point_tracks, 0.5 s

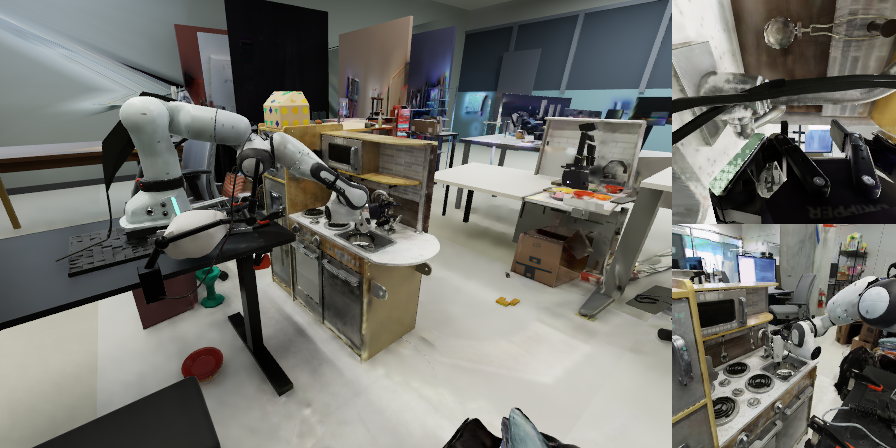R 275 -61 1396, 90 -5 43, 10 -94 -33, 55. Camera 590, 0 -93 -38
0: (374.0, 211.6, 1.345)
1: (395.0, 218.4, 1.409)
2: (397.8, 202.7, 1.384)

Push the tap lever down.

0: (372.6, 211.6, 1.343)
1: (393.6, 219.1, 1.407)
2: (396.6, 203.4, 1.383)
